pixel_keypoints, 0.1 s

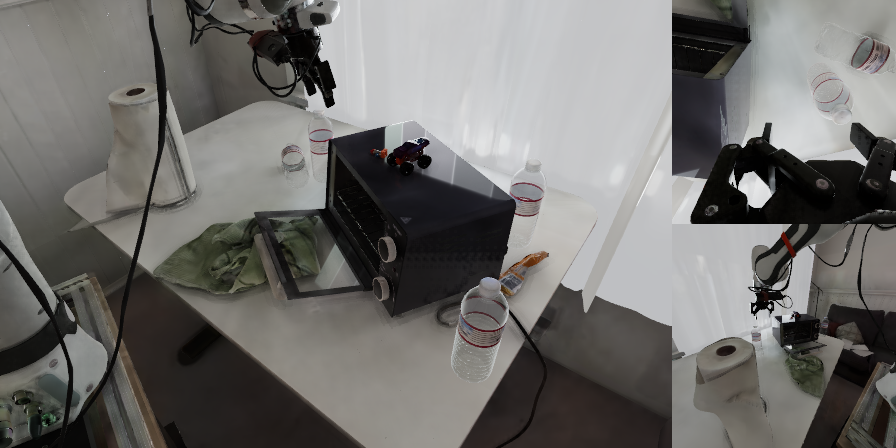R -33 -282 986, 25 71 66, -48 -50 72, 86. Camera 634, -6 -78 -62

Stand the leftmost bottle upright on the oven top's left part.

R475238523500324523476304522
